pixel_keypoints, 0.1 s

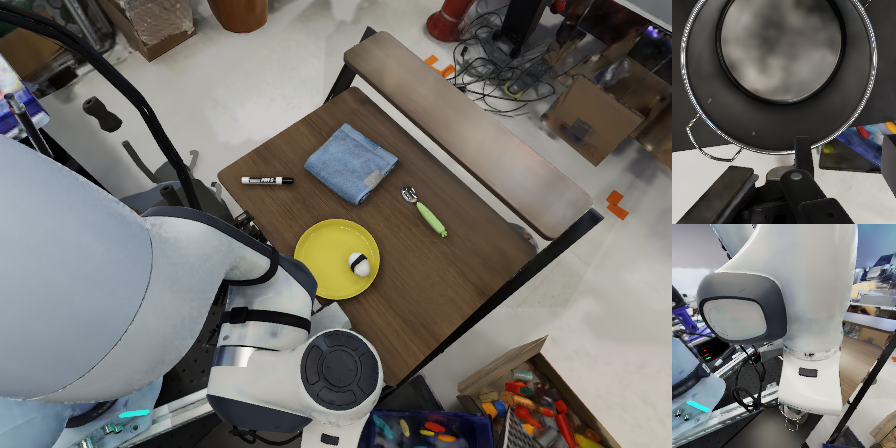R 5 288 674, 1 46 89, 84 -49 25, 39. Camera 821, 0 -42 -91

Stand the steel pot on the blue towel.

R496732493481759496513724497
